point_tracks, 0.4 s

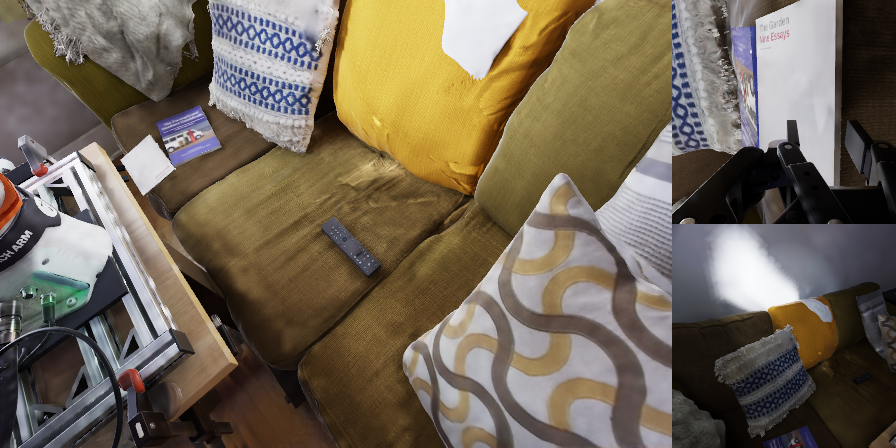R -655 -155 1012, 85 -25 47, -23 63 74, 39. Camera 893, -13 -47 -87
0: (75.3, 180.9, 0.956)
1: (120.4, 166.4, 0.990)
2: (125.3, 180.7, 1.034)

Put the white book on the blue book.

0: (84.2, 178.4, 0.965)
1: (129.2, 165.1, 1.002)
2: (133.0, 179.5, 1.045)
